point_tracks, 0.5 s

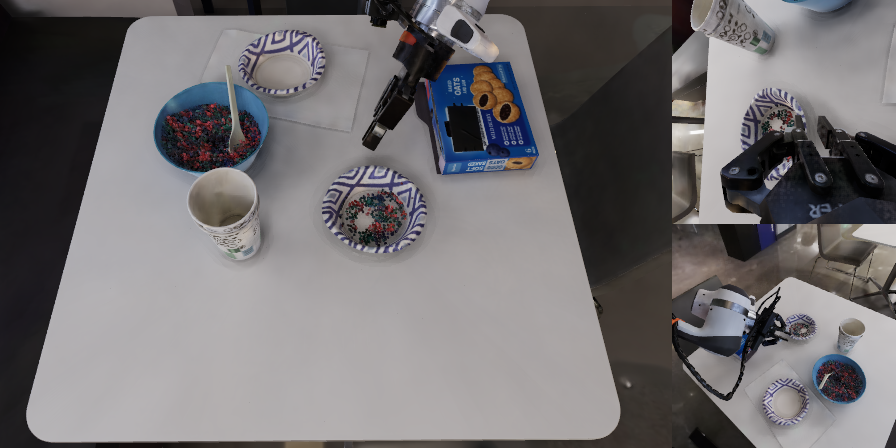R 54 -129 740, -49 79 36, 3 -40 92, 24. Camera 669, 0 -45 -89
0: (415.3, 66.1, 0.697)
1: (372.1, 142.0, 0.720)
2: (371.1, 135.0, 0.760)

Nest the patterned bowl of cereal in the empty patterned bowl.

0: (413.0, 95.3, 0.724)
1: (371.3, 167.6, 0.735)
2: (369.8, 162.3, 0.777)
